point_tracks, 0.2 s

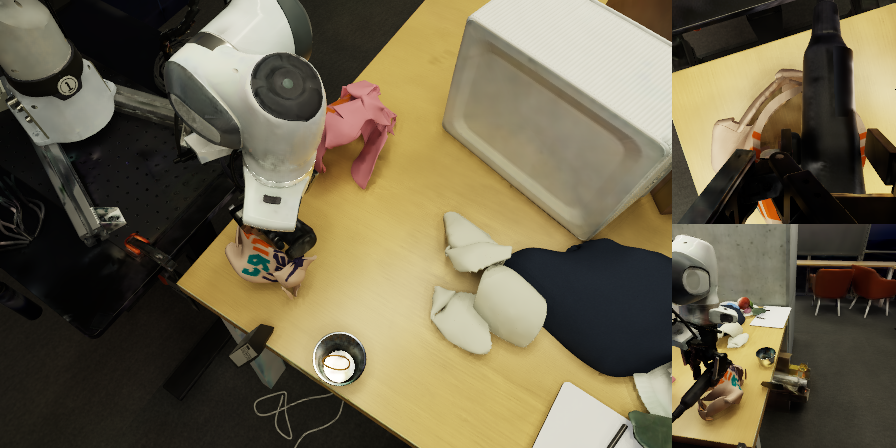R -102 -17 759, -17 32 93, 76 -56 33, 58. Camera 751, 0 -50 -86
0: (276.3, 183.5, 0.648)
1: (252.6, 227.1, 0.746)
2: (291.6, 200.6, 0.772)

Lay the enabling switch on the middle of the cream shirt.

0: (274.9, 173.9, 0.624)
1: (250.2, 220.3, 0.722)
2: (291.3, 192.7, 0.749)
